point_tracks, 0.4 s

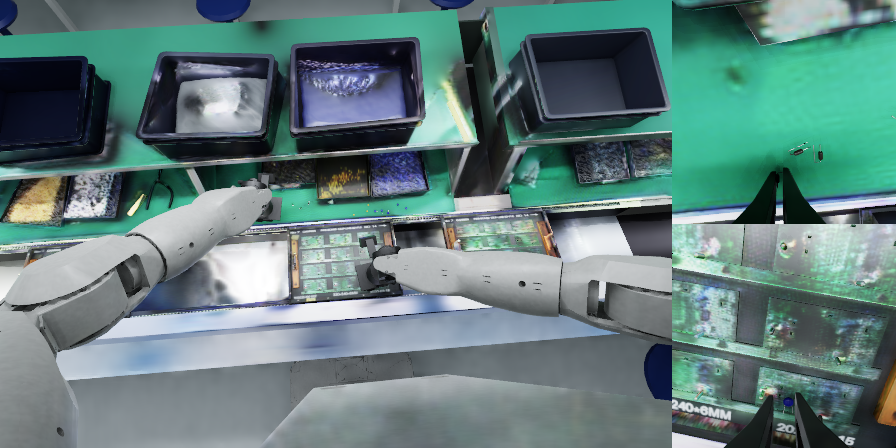R 96 157 932, -11 32 94, 97 -18 17, 14. L -205 -29 1011, -1 19 98, 100 7 0, 5. Base. Head -6 68. Camera 944, 0 -38 -92
0: (380.1, 271.7, 0.820)
1: (364.6, 281.0, 0.929)
2: (376.0, 278.4, 0.935)
10: (260.5, 204.8, 0.894)
11: (272.8, 214.9, 1.011)
12: (264.7, 214.3, 1.011)
base: (0.000, 0.000, 0.000)
head: (-0.099, 1.185)

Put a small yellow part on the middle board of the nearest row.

0: (387.4, 263.7, 0.783)
1: (369.8, 272.5, 0.894)
2: (381.8, 271.3, 0.899)
10: (269.9, 203.7, 0.868)
11: (281.0, 214.5, 0.985)
12: (274.3, 214.0, 0.986)
